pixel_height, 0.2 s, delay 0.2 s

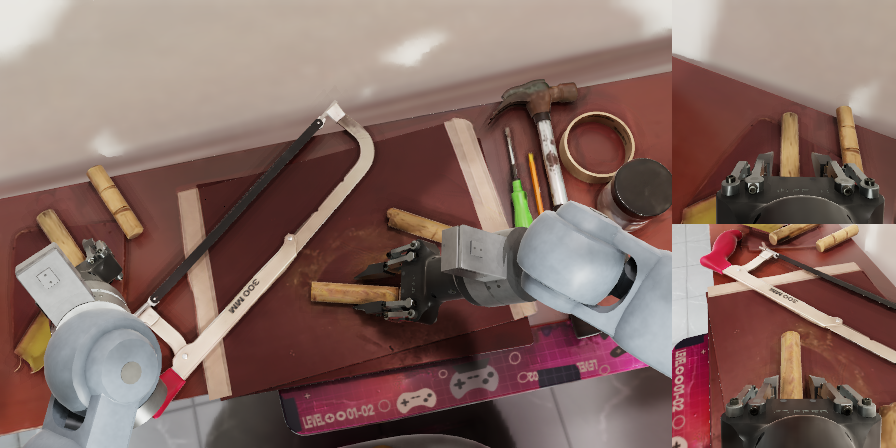R 30 983 207, -65 76 4, 6 0 100, 33. L -313 952 245, -38 77 52, 81 0 59, 43. Camera 1002, 0 96 29, 100 0 0

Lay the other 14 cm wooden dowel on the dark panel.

R361293023500500500478 L068252044500500500499
